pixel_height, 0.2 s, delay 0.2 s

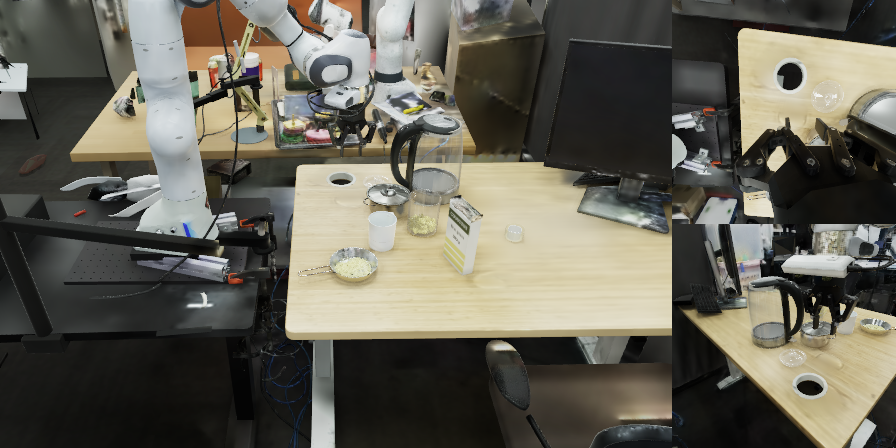R 42 763 1456, -1 100 3, 99 1 12, 49. Camera 899, 0 57 82, 100 0 0

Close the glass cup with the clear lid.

R367157103497502500501
